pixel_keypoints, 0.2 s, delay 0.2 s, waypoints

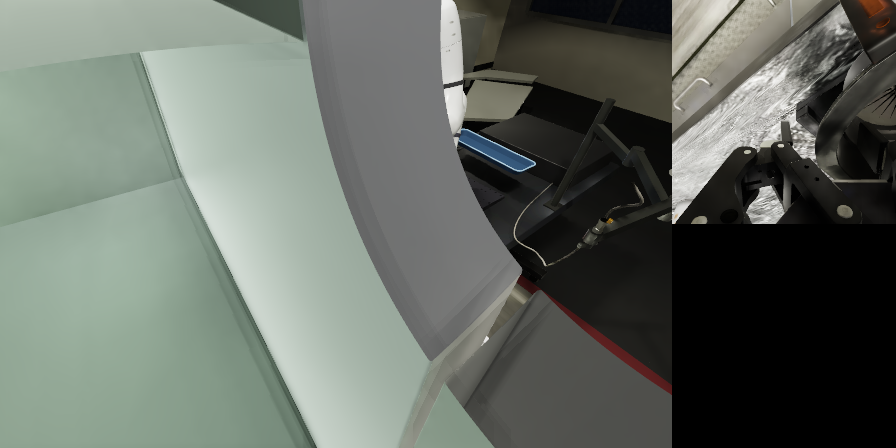R -245 -144 1176, -38 63 68, -20 66 -73, 57. Camera 957, 0 -76 -66

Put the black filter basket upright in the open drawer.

R437406507432434508425456501
